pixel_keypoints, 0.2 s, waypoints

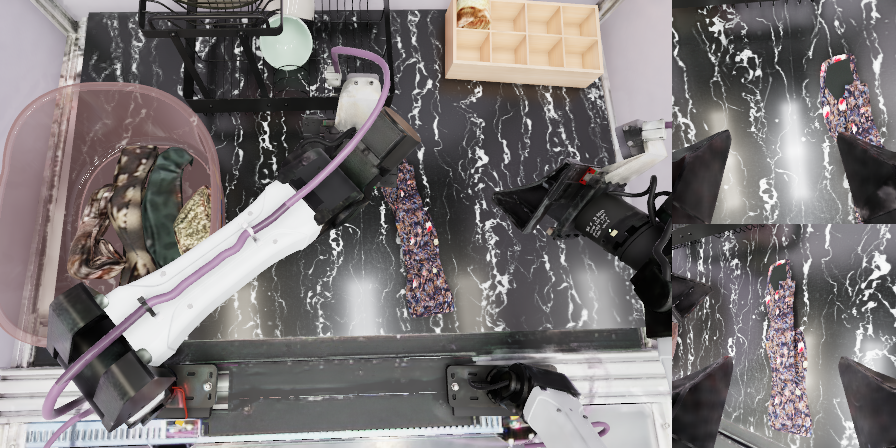R 269 -40 534, -42 -60 68, 85 -1 52, 87. L 26 -106 613, 7 -51 86, 100 4 -6, 87. Camera 718, 2 -19 -98

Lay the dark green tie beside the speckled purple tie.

R759538500661457500705460500 L458441389513389395440381405
